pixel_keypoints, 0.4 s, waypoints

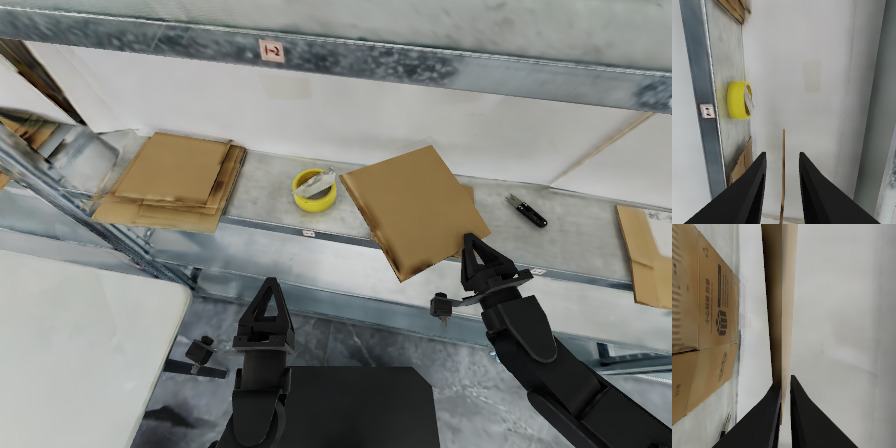R 220 28 491, -24 -85 48, 0 -49 -87, 6. L -96 97 453, -1 -87 50, -1 -50 -87, 25. Base. Camera 565, 0 -49 -87

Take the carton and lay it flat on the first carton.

R697656479657546474663538484 L423733494428591491435606500 B500500500
